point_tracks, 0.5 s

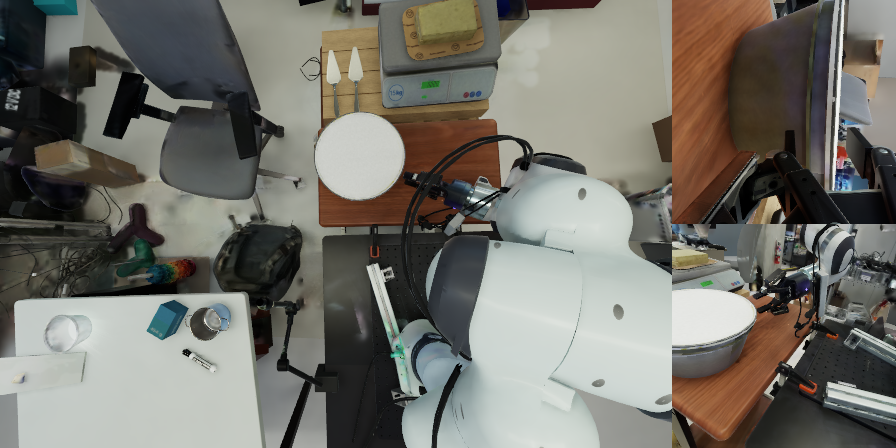R 210 -131 729, -86 -37 37, -32 -18 -93, 43. Camera 844, -8 -8 -99
0: (450.3, 192.3, 0.685)
1: (408.7, 182.7, 0.758)
2: (407.5, 175.2, 0.699)

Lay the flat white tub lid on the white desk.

0: (437.1, 187.6, 0.702)
1: (398.4, 179.0, 0.780)
2: (395.7, 170.7, 0.722)
